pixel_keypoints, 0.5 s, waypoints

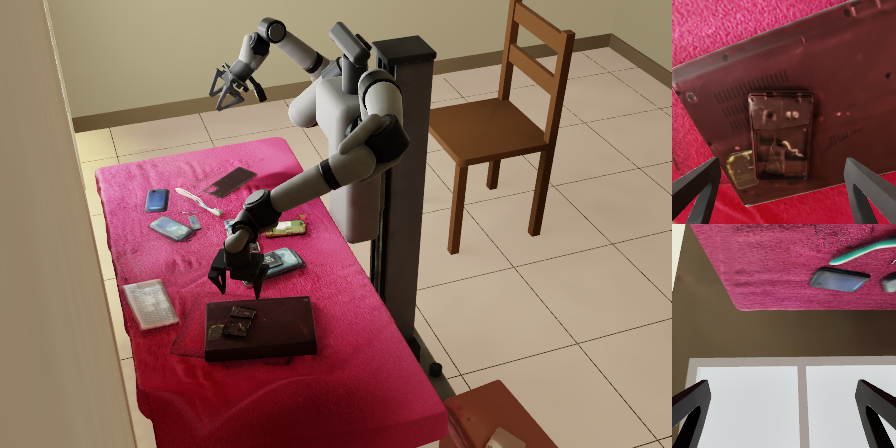R -335 -348 2359, -67 71 22, 33 55 -77, 89. L -212 150 1875, 0 81 59, 98 13 -17, 76. Base. Camera 1330, 0 -81 -59

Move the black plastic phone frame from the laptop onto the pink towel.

R409267500377303500386328500 L403573518428639517384630517 B500500500
